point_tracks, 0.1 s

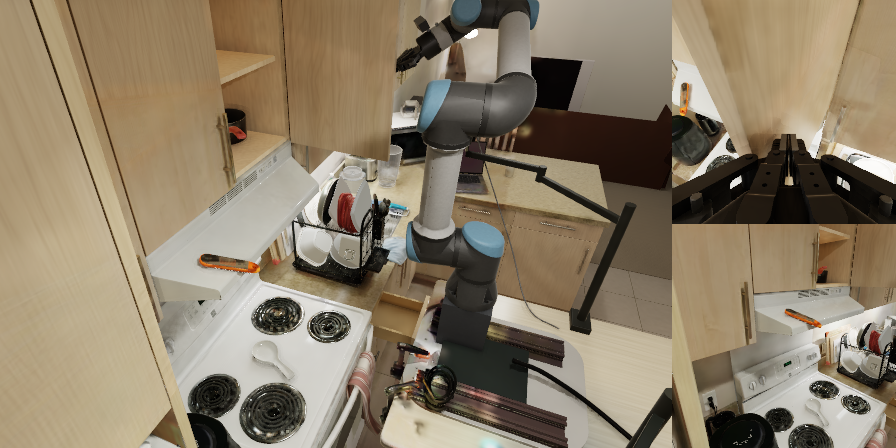R 172 -476 1345, -82 49 31, -1 -55 84, 1. Camera 1392, 0 -83 -55
0: (425.2, 47.8, 1.308)
1: (391.6, 72.2, 1.336)
2: (390.8, 70.4, 1.354)

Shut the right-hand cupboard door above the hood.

0: (417.9, 50.5, 1.281)
1: (383.7, 75.1, 1.312)
2: (383.1, 73.4, 1.328)
